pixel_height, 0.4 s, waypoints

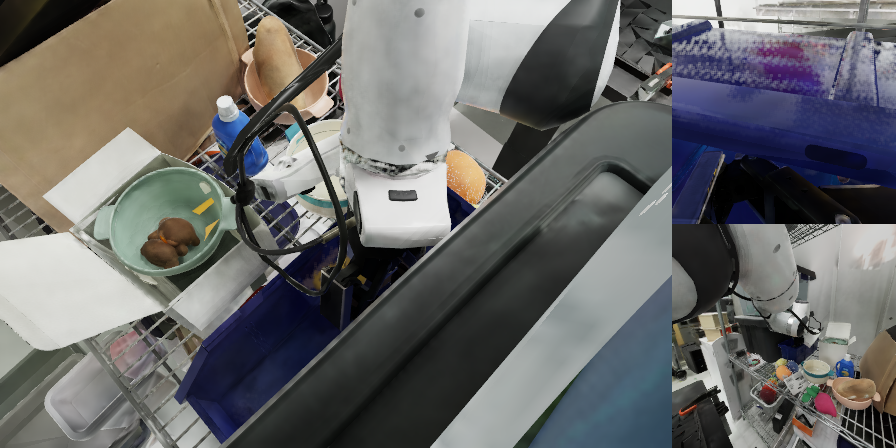R 37 497 142, -3 92 -39, 68 31 67, 78. Camera 546, -1 89 45, 100 1 0

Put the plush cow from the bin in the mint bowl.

R374311047500500500499
